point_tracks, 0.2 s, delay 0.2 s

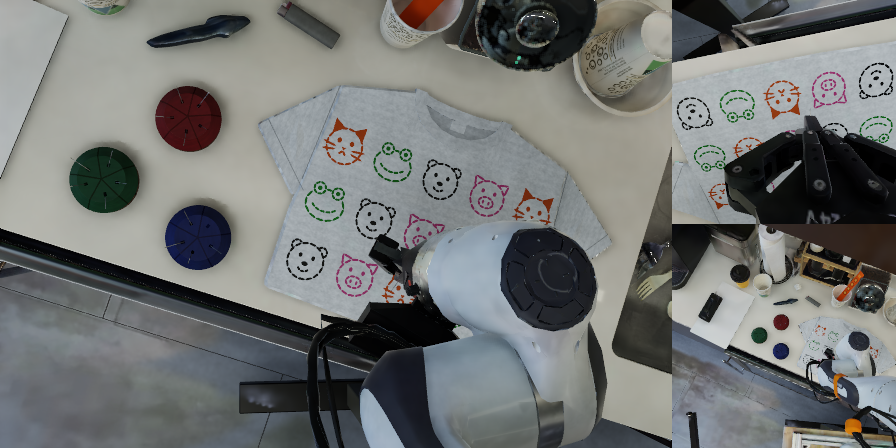R 80 58 785, -18 7 98, -85 -51 -13, 2. Camera 1010, 15 -1 -99
0: (438.6, 274.5, 0.668)
1: (412.3, 278.6, 0.787)
2: (396.2, 269.1, 0.784)

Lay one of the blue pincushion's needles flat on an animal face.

0: (506.6, 291.5, 0.688)
1: (467.1, 302.9, 0.804)
2: (452.3, 296.2, 0.801)
